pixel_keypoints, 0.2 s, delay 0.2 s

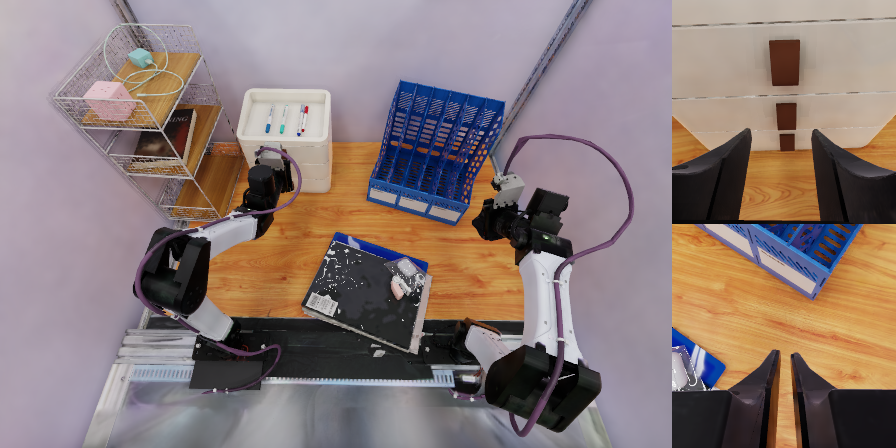R 375 -8 772, -19 -38 91, 97 -21 11, 9. L -167 -162 888, 7 -75 66, 100 6 -4, 42. Camera 860, -1 -51 -86

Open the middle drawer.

R673525500637496500645494499 L443479555460440553441439552
